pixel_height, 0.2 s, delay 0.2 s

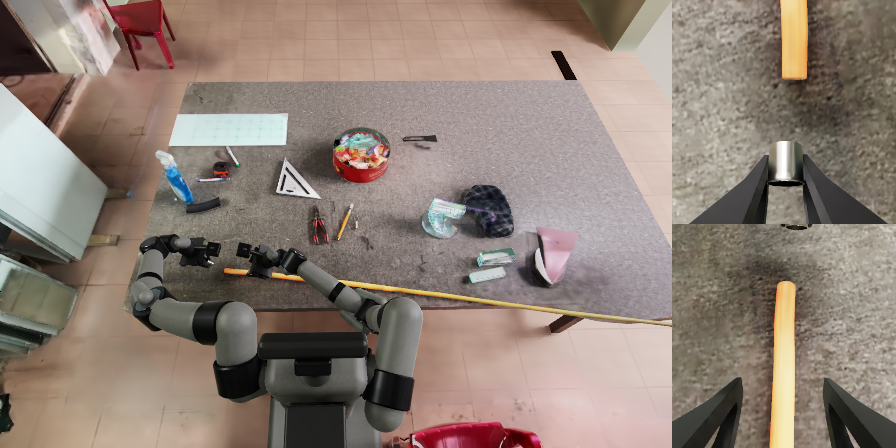R -285 1205 582, -70 71 4, 7 1 100, 51. L -441 1214 604, 33 94 -3, -12 1 -99, 21. Camera 1256, 1 84 53, 100 -1 0

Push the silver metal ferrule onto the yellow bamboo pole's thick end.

R249271021499500500494 L207263043500500500480
